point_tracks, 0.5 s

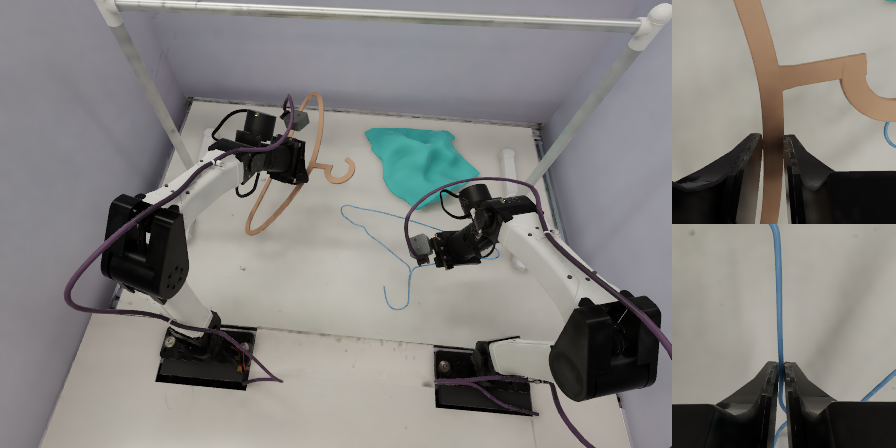R 264 84 824, -31 43 85, -18 -90 39, 3. L -84 -120 873, 54 -9 84, 81 32 -49, 14. Camera 856, 2 -46 -89
0: (484.1, 240.4, 0.722)
1: (451.3, 265.2, 0.820)
2: (448.3, 255.7, 0.829)
10: (267.6, 173.9, 0.773)
11: (307.0, 177.0, 0.865)
12: (296.5, 173.6, 0.881)

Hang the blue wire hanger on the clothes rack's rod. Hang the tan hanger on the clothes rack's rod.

0: (480.6, 237.1, 0.717)
1: (438.7, 247.9, 0.820)
2: (440.3, 239.9, 0.826)
10: (263.2, 174.0, 0.740)
11: (308.3, 165.6, 0.817)
12: (302.4, 165.6, 0.830)
